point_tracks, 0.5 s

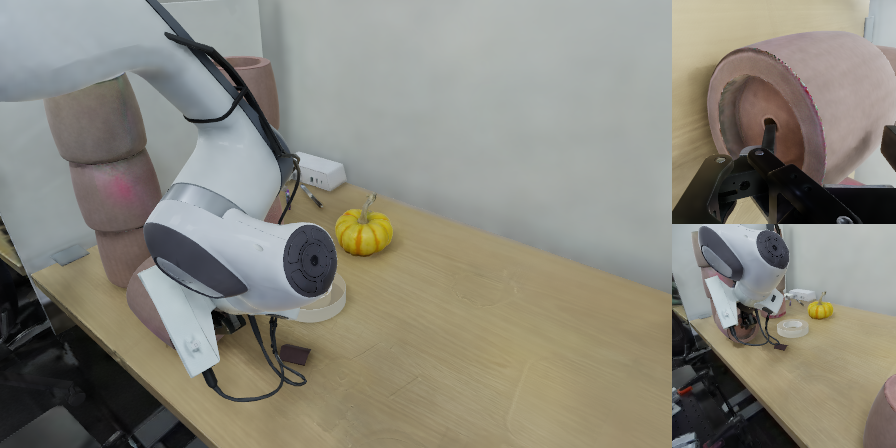R -223 103 680, -59 20 78, -42 -91 -9, 77. Camera 556, 0 -85 -52
0: (223.3, 283.2, 0.586)
1: (206.8, 317.9, 0.684)
2: (179.2, 262.3, 0.676)

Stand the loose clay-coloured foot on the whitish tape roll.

0: (221.6, 281.9, 0.582)
1: (205.6, 316.3, 0.681)
2: (177.8, 260.5, 0.672)
